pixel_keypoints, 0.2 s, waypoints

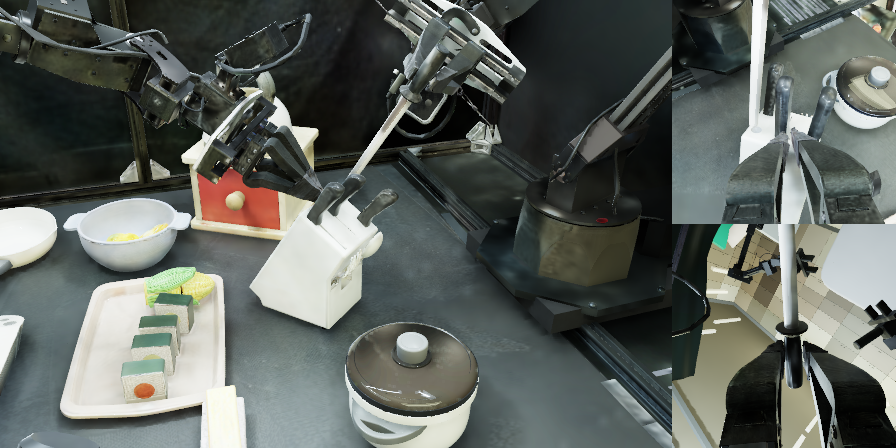R 81 -135 585, -45 55 -70, 80 60 -5, 13. L -24 -33 653, 83 55 9, -20 45 -87, 0. Camera 435, 0 -88 -48

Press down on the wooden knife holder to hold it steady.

R627219499578276498596295499 L381367506477469506481457506
